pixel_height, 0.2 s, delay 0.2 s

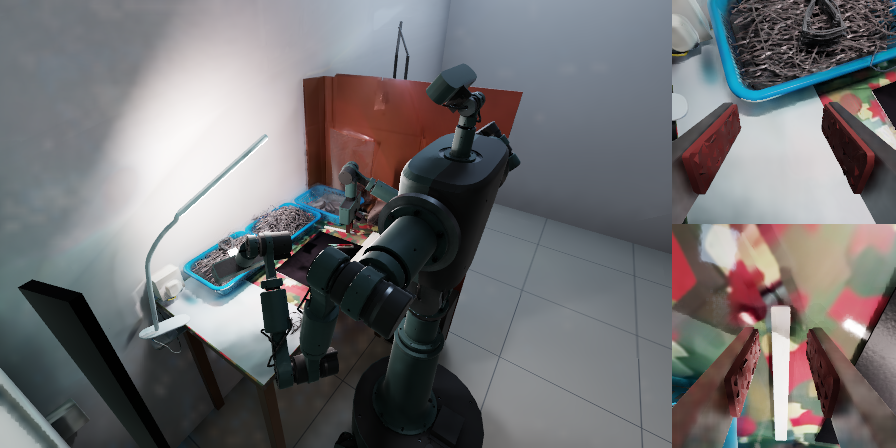R 58 802 1141, -1 100 0, -36 0 -93, 26. L -301 679 735, -39 77 52, 80 0 60, 46. Camera 826, 0 56 83, 100 0 0

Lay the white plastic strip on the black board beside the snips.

R350230016500500500499 L237272147500500500499
